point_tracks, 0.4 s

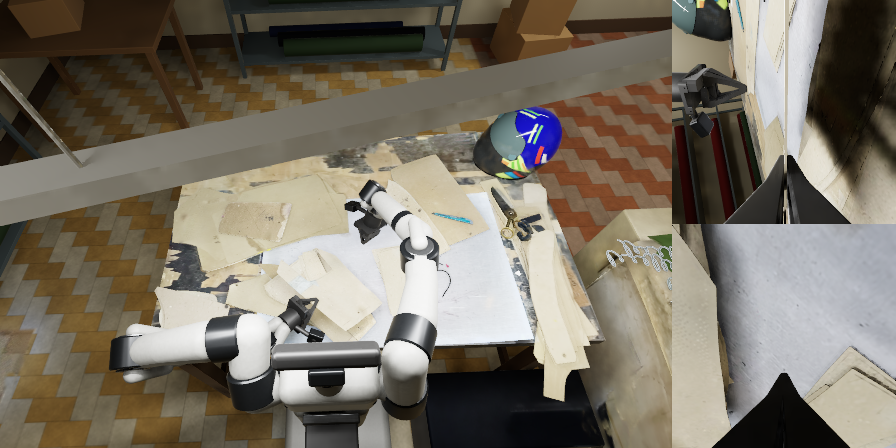R 93 58 1286, -24 71 67, 71 -35 62, 0. L -64 233 1147, 63 -35 69, -25 75 61, 2. Camera 1204, -2 -54 -84
0: (374.2, 215.6, 1.205)
1: (361.5, 242.3, 1.279)
2: (365.4, 240.1, 1.292)
10: (286.3, 322.4, 1.064)
11: (314.2, 303.6, 1.153)
12: (315.7, 299.1, 1.140)

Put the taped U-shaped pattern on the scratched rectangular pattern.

10: (285.6, 322.3, 1.058)
11: (314.3, 303.0, 1.145)
12: (315.6, 298.8, 1.132)
